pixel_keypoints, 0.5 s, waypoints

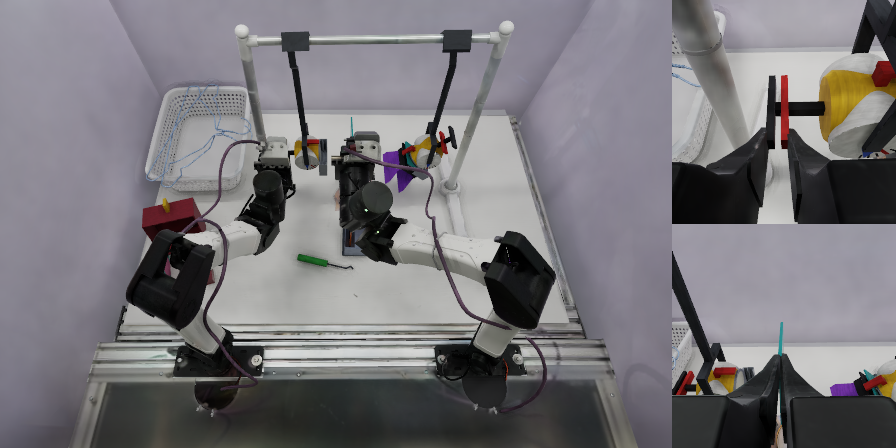R 34 -173 806, 0 -96 28, 100 0 0, 2. L -140 -157 977, -1 -83 55, 100 -1 1, 17. Camera 956, 0 -50 -87

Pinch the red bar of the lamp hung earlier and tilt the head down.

R497462520494382519502382520 L440476462448421475440421475
